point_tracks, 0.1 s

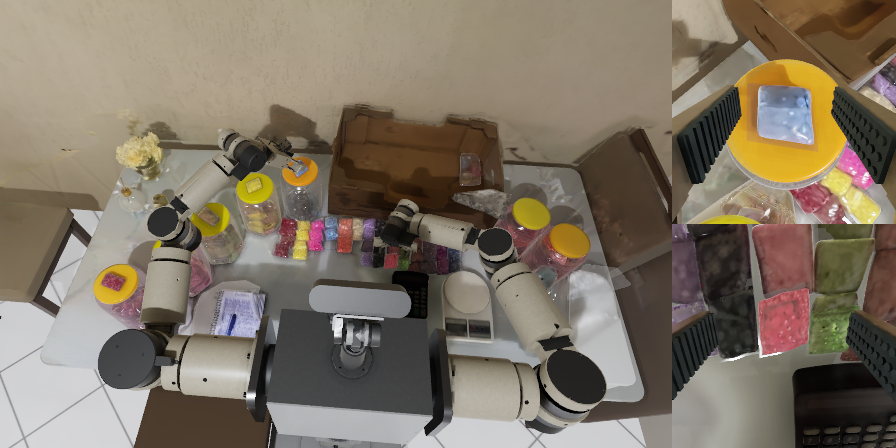R 190 96 1381, 0 44 90, 99 15 -7, 76. L -123 -198 1300, 45 3 89, 67 65 -36, 56. Camera 1280, 2 -52 -86
0: (397.9, 237.8, 1.273)
1: (378.7, 250.4, 1.384)
2: (407.1, 254.7, 1.378)
10: (274.7, 154.4, 1.193)
11: (304.8, 168.6, 1.286)
12: (289.4, 154.2, 1.314)

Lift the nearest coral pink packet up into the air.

0: (397.9, 237.9, 1.274)
1: (379.3, 250.6, 1.384)
2: (406.5, 254.7, 1.378)
10: (274.6, 154.4, 1.193)
11: (304.8, 168.6, 1.286)
12: (289.3, 154.1, 1.314)
